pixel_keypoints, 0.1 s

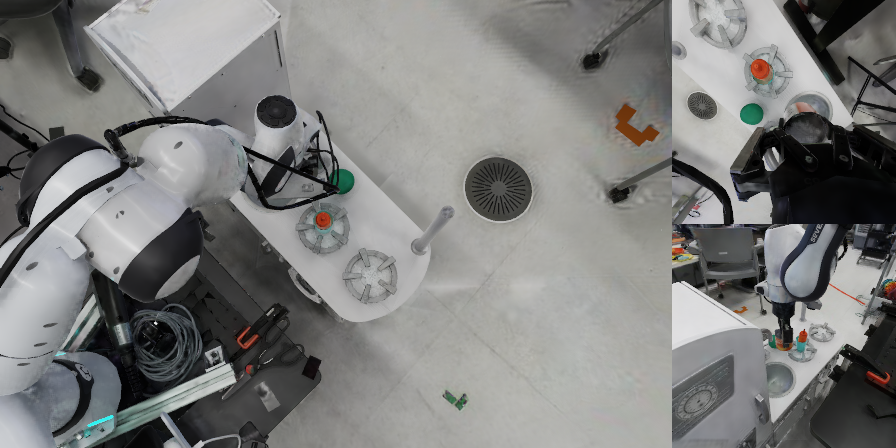R -109 -105 1278, -3 26 97, -100 7 -4, 65. Camera 1376, 0 -23 -97

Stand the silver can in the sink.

R444398537459423533439427535
